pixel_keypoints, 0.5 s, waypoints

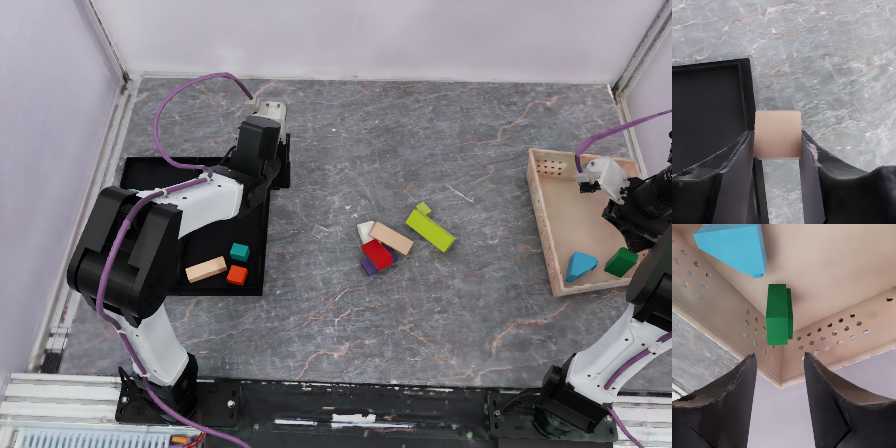R 509 22 943, -14 41 90, 48 -77 42, 35. L -115 -109 1062, 12 -38 92, 99 8 -9, 29. Camera 955, -1 -50 -87

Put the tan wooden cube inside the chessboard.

R844474500791540499799500501 L403448548419402535409403532
